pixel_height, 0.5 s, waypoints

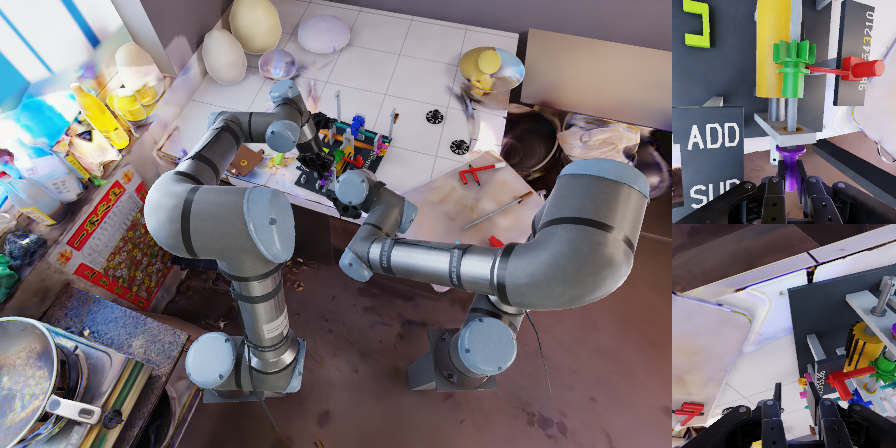R 85 916 628, 21 78 59, -82 -19 54, 29. L -58 943 669, 29 94 -18, 85 -34 -39, 14. Camera 1068, -2 89 47, 100 2 0

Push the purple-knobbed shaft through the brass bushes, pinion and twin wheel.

R370181152500500500501 L325174125500500500486
